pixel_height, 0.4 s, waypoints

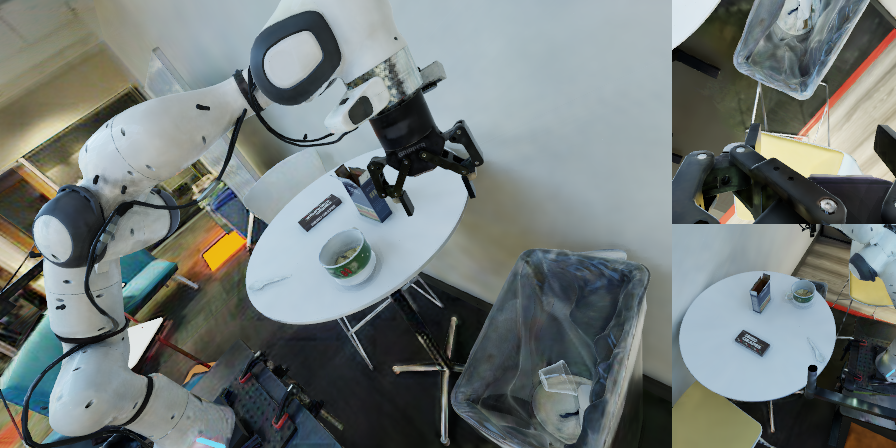R 6 301 411, 1 99 -14, 95 -5 -30, 88. Camera 509, -29 50 81, 86 50 0

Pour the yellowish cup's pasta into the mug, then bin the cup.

R443205207500500500499
